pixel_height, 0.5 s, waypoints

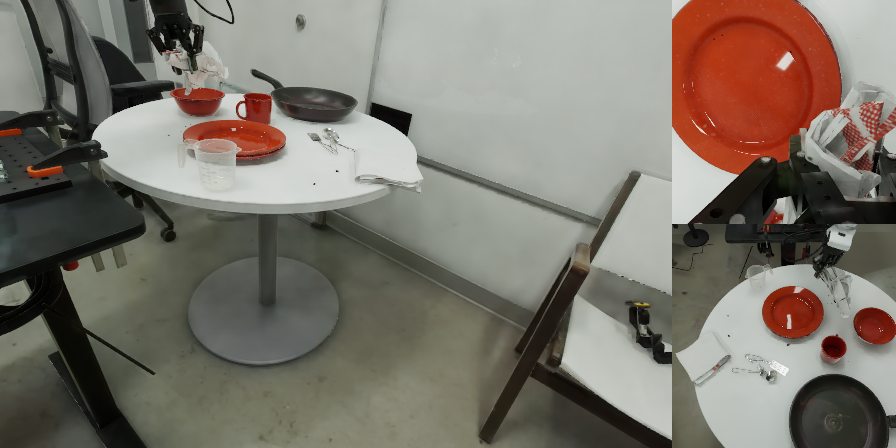R -346 175 920, 19 98 -6, -97 20 11, 35. Camera 353, 6 53 85, 99 -11 0

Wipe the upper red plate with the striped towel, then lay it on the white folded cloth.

R208060212465462495466
